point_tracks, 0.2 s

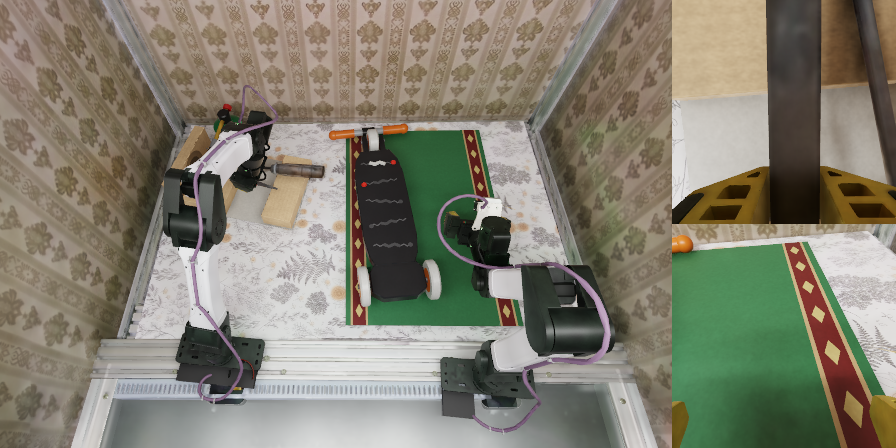R 354 -17 980, 12 -57 81, 99 10 -8, 93. L -251 -121 1060, -31 27 91, 29 -89 36, 21. Camera 938, -3 -49 -87
0: (482.7, 246.3, 0.883)
1: (451.4, 215.4, 0.984)
2: (496.1, 219.6, 0.976)
10: (250.5, 162.6, 0.951)
11: (248.6, 174.4, 1.067)
12: (243.1, 186.8, 1.053)

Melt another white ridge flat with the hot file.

0: (482.7, 246.3, 0.883)
1: (451.4, 215.3, 0.984)
2: (496.2, 219.6, 0.976)
10: (251.9, 169.2, 0.971)
11: (248.3, 185.6, 1.082)
12: (245.4, 191.3, 1.074)
